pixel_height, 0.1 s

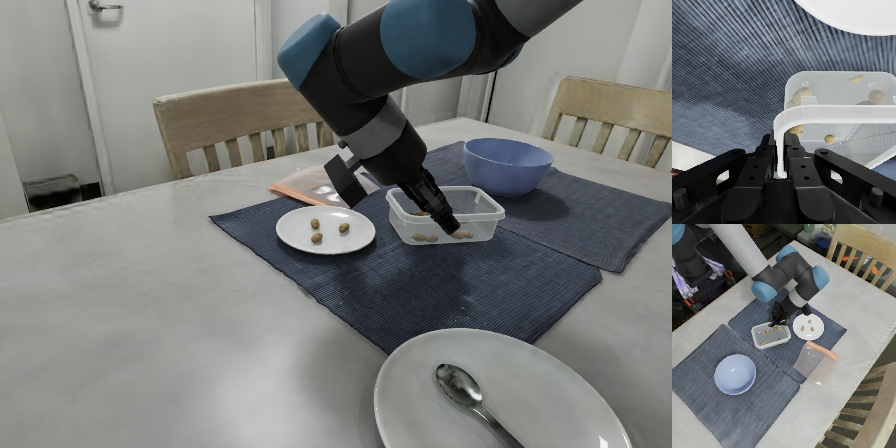R 162 273 548, 66 74 14, -21 0 98, 5. Camera 319, 2 46 89, 100 -5 0

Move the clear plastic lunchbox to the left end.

R448191086500500500495
